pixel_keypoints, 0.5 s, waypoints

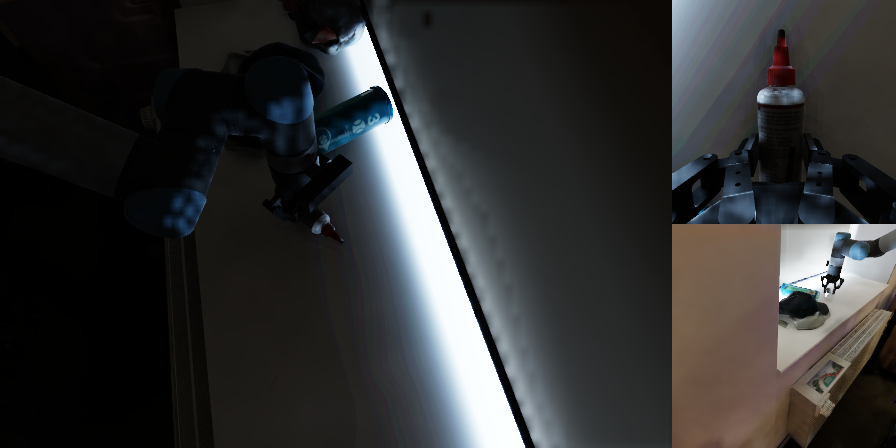R -59 -32 761, 3 46 89, -68 66 -32, 37. Camera 702, 0 -45 -89

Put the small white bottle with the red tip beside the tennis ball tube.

R459418507475464504457488509
